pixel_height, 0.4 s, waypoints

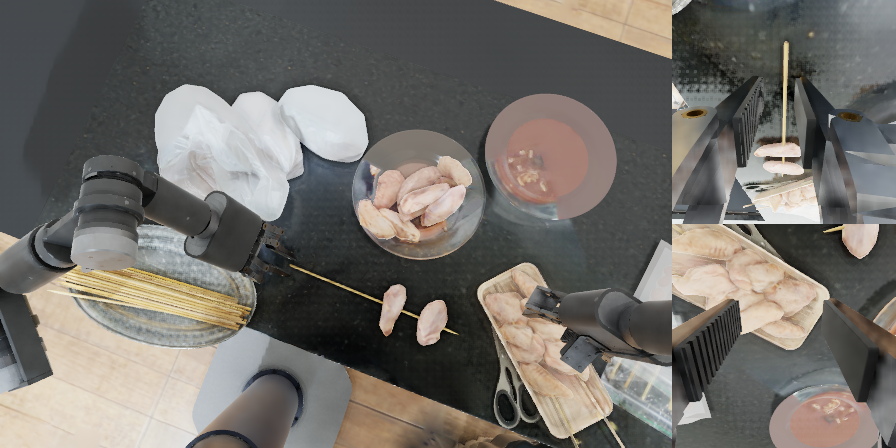R 290 651 -21, -1 100 -1, -82 0 57, 51. L -84 760 69, 42 89 -18, 38 1 93, 21. Camera 832, 0 99 17, 100 0 0

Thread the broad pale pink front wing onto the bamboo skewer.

R550322181500500500505 L277257100501500499501
